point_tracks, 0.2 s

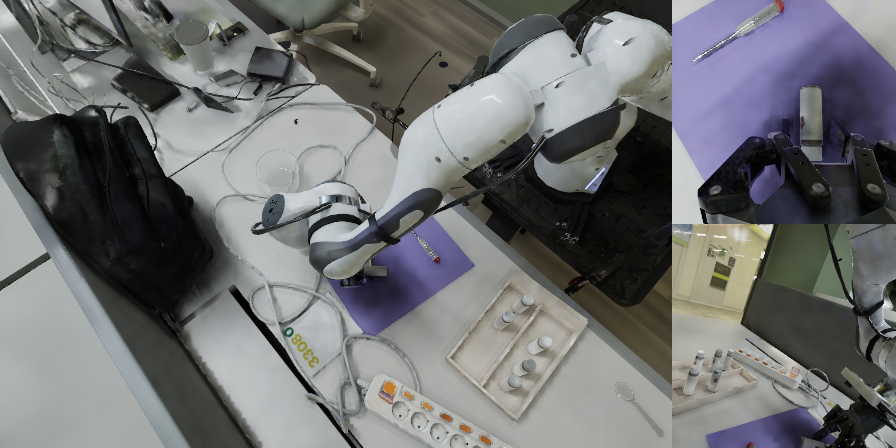R 76 106 1026, 56 38 73, -6 90 -42, 49. Camera 983, -1 -46 -89
0: (339.6, 251.9, 0.938)
1: (368.1, 255.1, 1.040)
2: (367.3, 282.5, 1.011)

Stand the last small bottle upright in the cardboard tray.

0: (342.6, 250.0, 0.940)
1: (370.2, 255.6, 1.042)
2: (369.2, 282.5, 1.010)
